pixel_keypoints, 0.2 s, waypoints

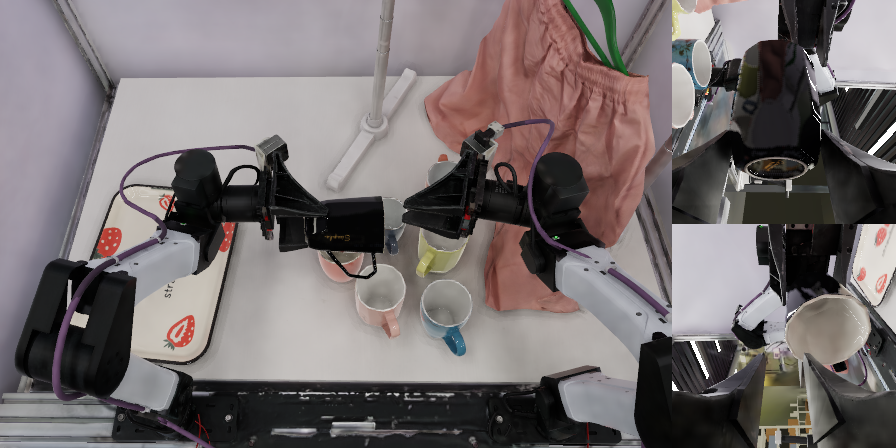R 108 -24 778, -97 -19 14, 3 51 86, 34. L -23 -2 818, 100 -1 -1, -1 -52 -85, 75. Camera 948, -3 -50 -87

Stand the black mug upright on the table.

R662499502578461504575489499 L403501495483486516485513475
